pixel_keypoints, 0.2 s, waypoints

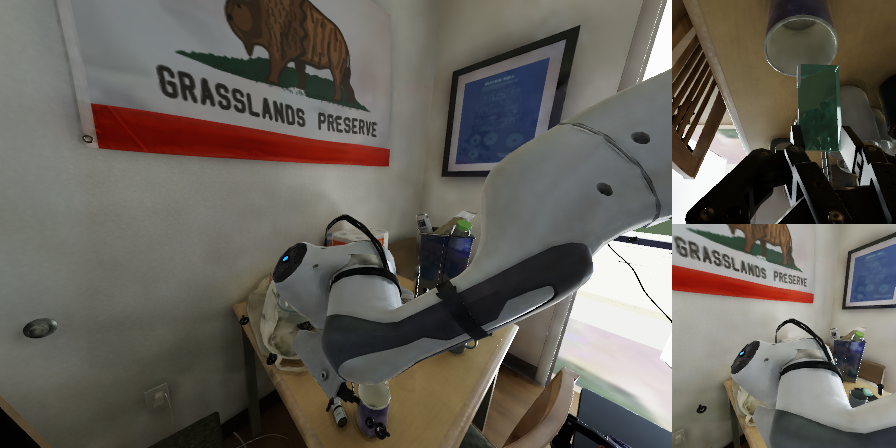R 87 298 483, 46 71 53, -61 -18 77, 35. Camera 591, 2 -98 -22

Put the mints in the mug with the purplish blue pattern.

R518669479544703516537694460
